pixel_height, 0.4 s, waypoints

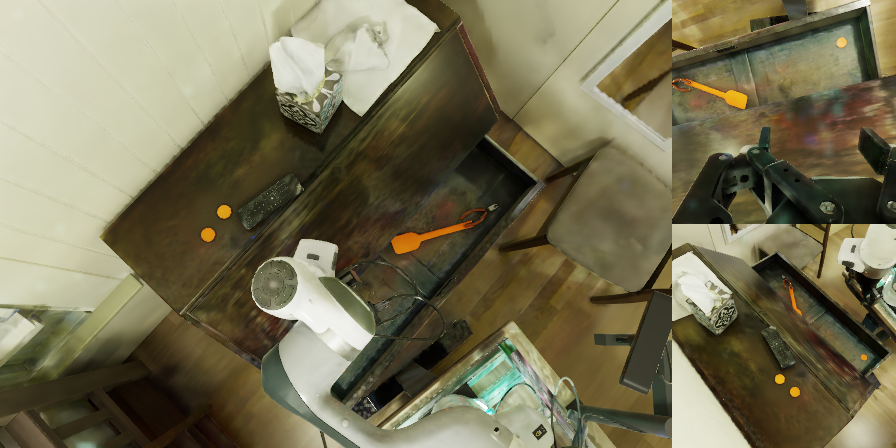R -9 1017 29, 22 98 -3, -82 17 -55, 77. Camera 1576, 0 98 18, 100 0 0

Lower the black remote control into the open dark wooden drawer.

R312266534506551505501
